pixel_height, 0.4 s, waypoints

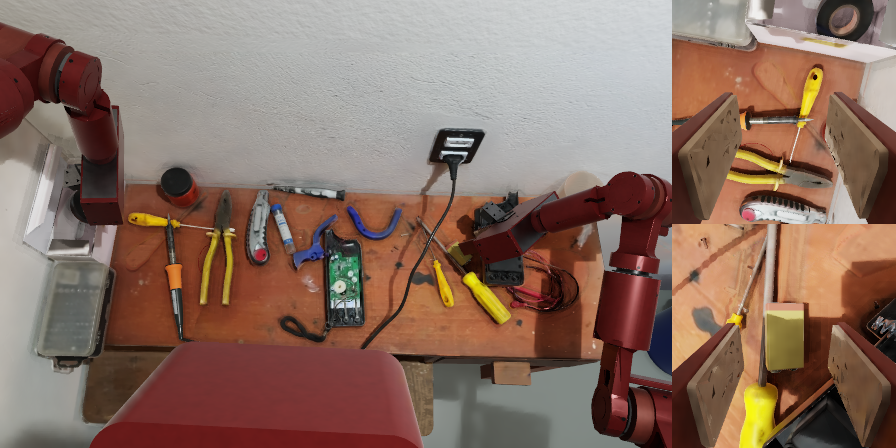R 244 852 274, -47 88 6, 72 35 60, 39. L -337 709 295, -27 96 -6, -14 2 99, 37. Camera 912, 0 94 34, 100 0 0

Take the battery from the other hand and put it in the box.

R463244035500500500495 L111203200500500500499
